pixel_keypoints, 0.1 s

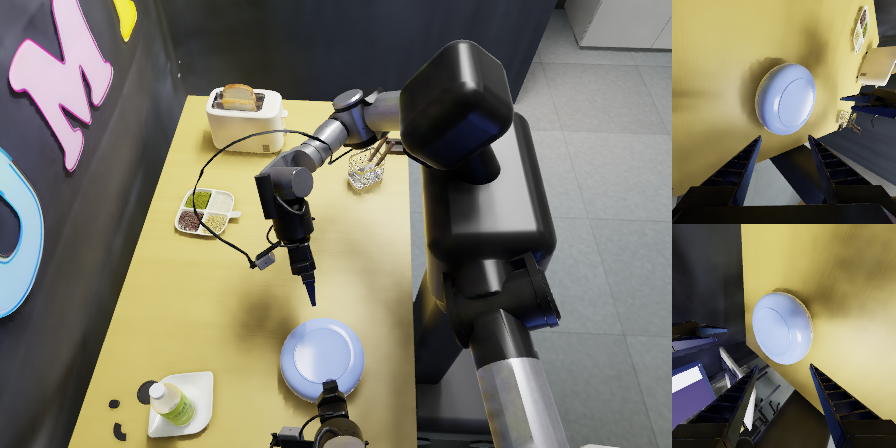R -60 171 1116, 13 95 30, -16 -28 95, 74. L -9 366 988, -14 -11 98, -17 -98 -13, 71. Camera 1183, 0 -55 -84

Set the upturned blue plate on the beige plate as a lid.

done
